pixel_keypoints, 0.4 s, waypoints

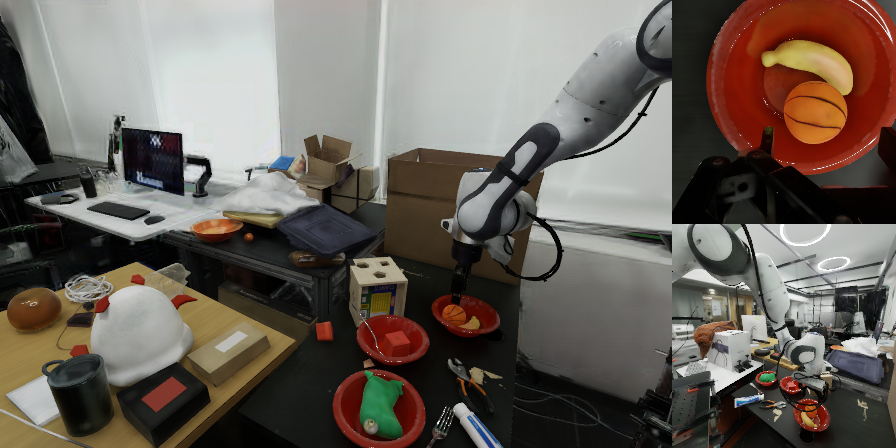R 336 195 911, -1 93 36, -51 31 -80, 77. Camera 606, 1 -93 -36

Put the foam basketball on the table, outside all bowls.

R624580531622622532614651527
